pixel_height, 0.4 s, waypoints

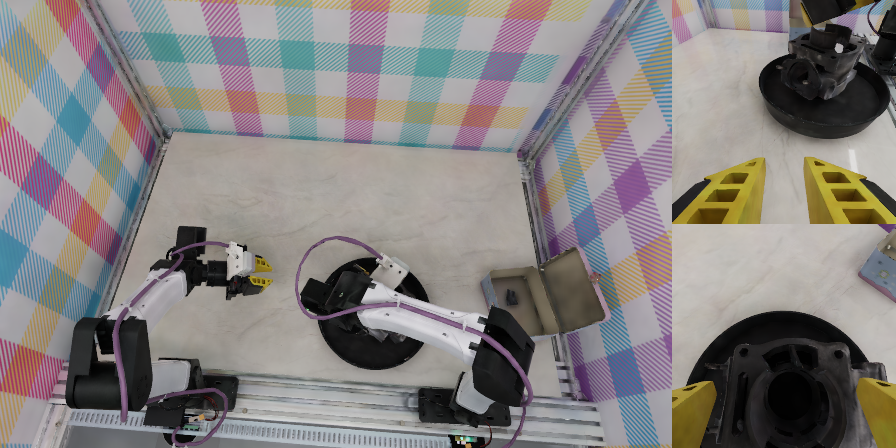R 116 832 297, 44 72 54, 79 -2 -61, 92. L -145 868 341, 93 35 11, 12 -1 -99, 24. Camera 1000, 1 88 48, 100 -1 0

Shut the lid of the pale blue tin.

R433246177490535513501 L267275132500500500501
